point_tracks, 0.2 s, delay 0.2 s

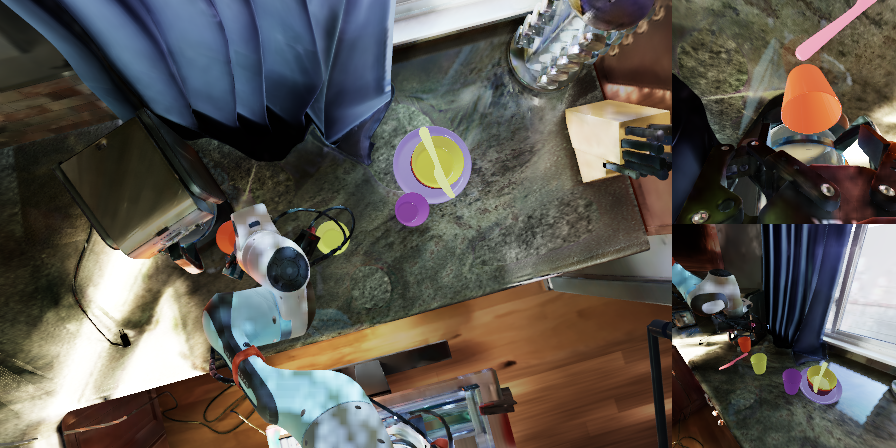R -206 31 1169, -39 -12 91, -45 89 -7, 88. Camera 1300, 0 -7 -100
0: (253.3, 247.7, 1.059)
1: (250.9, 215.9, 1.173)
2: (227.6, 261.3, 1.165)

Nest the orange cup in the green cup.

0: (251.5, 249.7, 1.069)
1: (249.3, 217.9, 1.182)
2: (226.5, 262.8, 1.175)
